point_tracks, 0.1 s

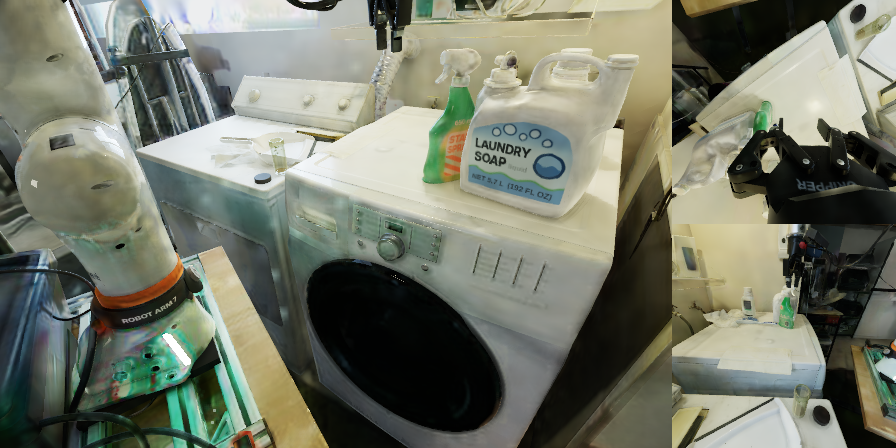R 109 -365 672, 11 82 56, -33 -50 80, 63. Camera 429, -7 -83 -56
0: (387.6, -25.6, 0.605)
1: (398.5, 48.5, 0.639)
2: (379.9, 45.9, 0.705)

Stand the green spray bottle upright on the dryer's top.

0: (409.4, -42.2, 0.581)
1: (417.6, 36.1, 0.615)
2: (396.0, 34.2, 0.681)
